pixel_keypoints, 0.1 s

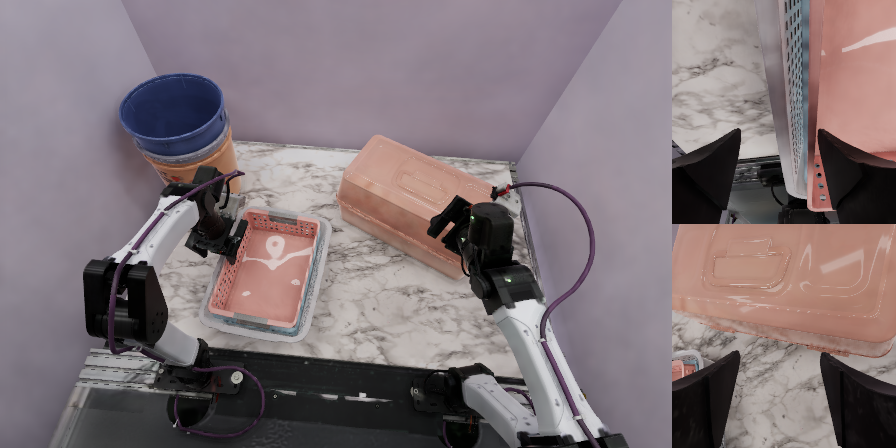R 254 7 800, 8 -48 87, 87 46 17, 74. L -294 79 916, 2 41 91, 97 22 -12, 74. Camera 939, 2 -54 -84

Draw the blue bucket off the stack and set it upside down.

R607540498586475490616505491 L364511464402543470363531470
